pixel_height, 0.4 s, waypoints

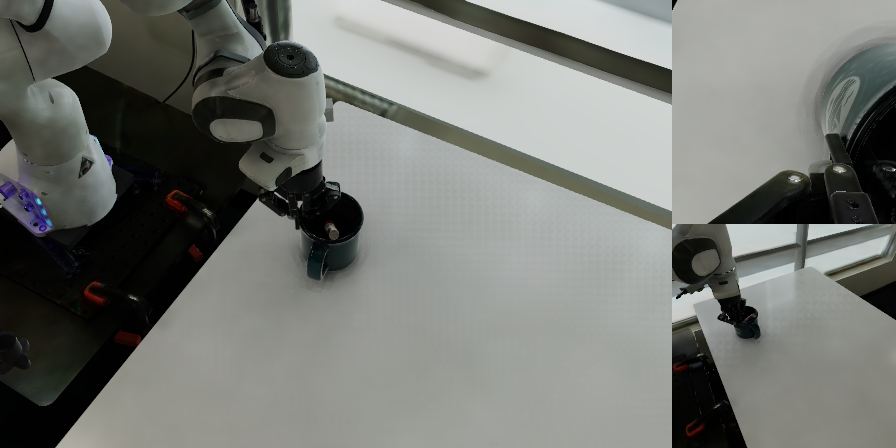R -57 1131 836, 0 100 1, 100 0 6, 7. Camera 1214, 0 81 59, 100 0 0

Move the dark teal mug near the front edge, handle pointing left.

R299210117498498500493
